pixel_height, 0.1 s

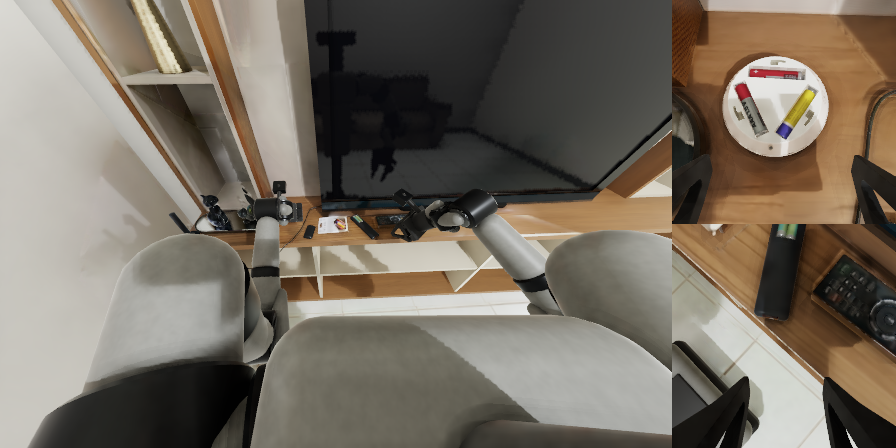R 202 460 415, -40 82 41, 72 0 70, 46. L -195 499 537, -5 71 70, 100 0 8, 89. Base. Camera 543, 0 72 69, 100 1 0

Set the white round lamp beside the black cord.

R398230084500500500501 L288214030500491501501 B500500500
